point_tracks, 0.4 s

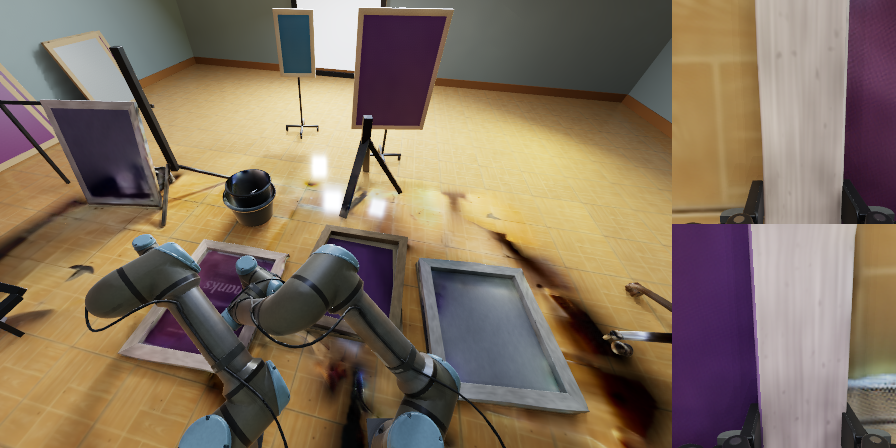R -344 369 1189, -2 70 71, 97 19 -16, 51. L -769 292 1257, -1 71 71, 97 17 -16, 51. Camera 1145, 2 -70 -71
0: (254.4, 292.2, 1.104)
1: (252.3, 304.2, 1.194)
2: (266.9, 308.0, 1.183)
10: (163.0, 270.8, 1.172)
11: (180.8, 287.1, 1.251)
12: (167.8, 283.9, 1.262)

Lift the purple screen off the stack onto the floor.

0: (254.6, 293.6, 1.108)
1: (256.6, 306.6, 1.195)
2: (263.0, 308.3, 1.190)
10: (163.5, 271.6, 1.177)
11: (177.5, 286.9, 1.259)
12: (171.9, 285.5, 1.264)
